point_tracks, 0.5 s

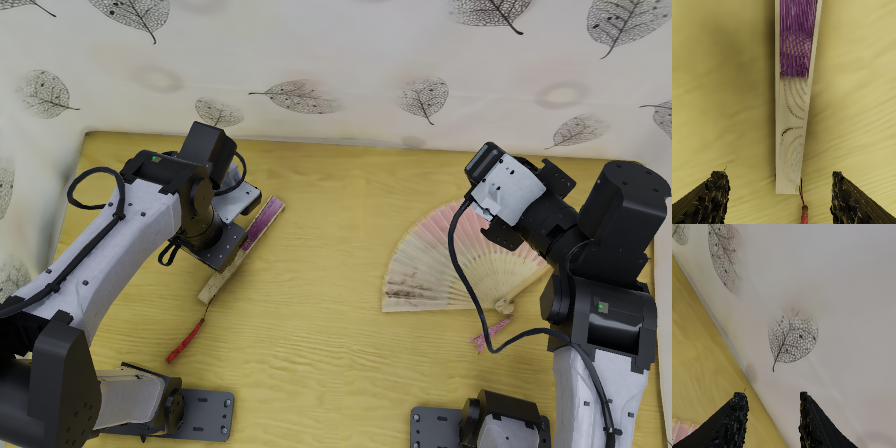R 172 -68 658, -44 -61 66, 59 -75 -29, 28. L -179 39 838, 2 34 94, 84 50 -20, 51. Camera 876, 0 -36 -93
0: (553.4, 229.0, 0.579)
1: (468.6, 182.3, 0.665)
2: (496.2, 150.2, 0.651)
10: (196.1, 222.6, 0.725)
11: (235.2, 262.4, 0.831)
12: (197.4, 238.3, 0.845)

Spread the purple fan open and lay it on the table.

0: (550.7, 229.2, 0.582)
1: (462.3, 180.2, 0.661)
2: (487.6, 146.6, 0.642)
10: (201.5, 230.5, 0.745)
11: (237.5, 269.6, 0.850)
12: (200.7, 246.3, 0.863)
